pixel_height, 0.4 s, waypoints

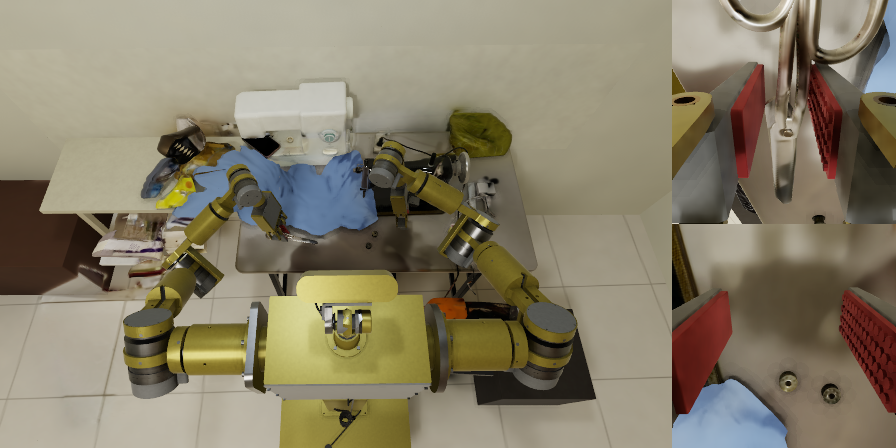R 210 1195 639, 22 98 -4, -16 0 -99, 53. L -188 1251 611, 24 97 -4, 20 -1 98, 21. Camera 1335, -1 89 46, 100 1 0

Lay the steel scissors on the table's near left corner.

R437216119494497458514 L267243042498497492479
